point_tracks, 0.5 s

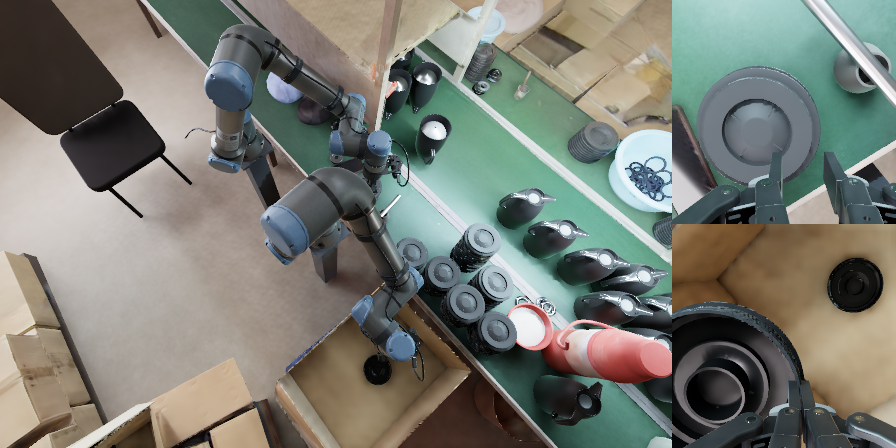R 146 403 1190, -8 26 96, -1 97 -26, 2. L 131 -150 1339, -1 33 94, 8 94 -33, 30. Camera 1361, 0 -35 -94
0: (385.3, 341.9, 1.075)
1: (377.8, 336.0, 1.193)
2: (378.0, 342.7, 1.187)
10: (372.7, 171.2, 1.226)
11: (370.1, 191.6, 1.331)
12: (368.7, 180.1, 1.348)

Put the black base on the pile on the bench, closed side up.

0: (389.3, 338.1, 1.065)
1: (380.3, 332.4, 1.183)
2: (380.4, 338.5, 1.178)
10: (372.5, 170.9, 1.222)
11: (370.7, 191.5, 1.326)
12: (369.3, 179.9, 1.343)
